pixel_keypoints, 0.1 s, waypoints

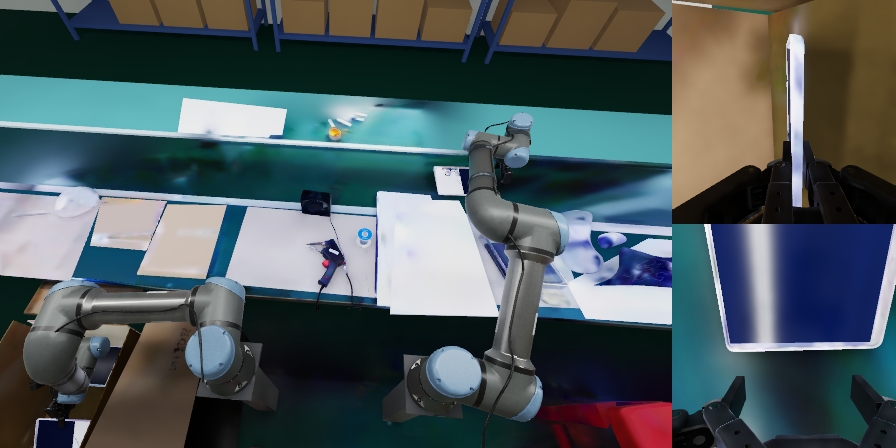R 705 -205 1418, 16 52 84, 4 -85 52, 88. L -993 721 1194, 3 100 -3, 0 3 100, 11. Camera 1079, 2 -57 -82

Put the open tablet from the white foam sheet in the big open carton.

R670401500665444500659415500 L229747500237789514225802495
